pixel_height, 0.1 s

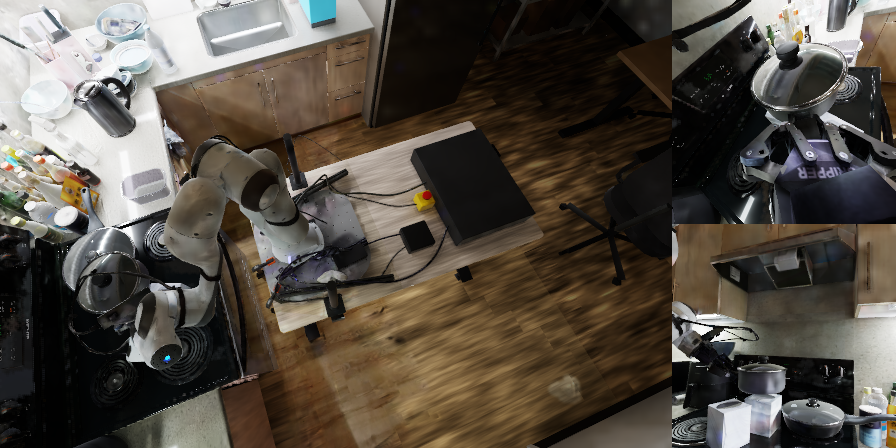R -636 1024 142, -69 58 43, 67 29 68, 39. Camera 1254, 0 93 38, 100 0 0

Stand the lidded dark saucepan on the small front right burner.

R138291237497500501461
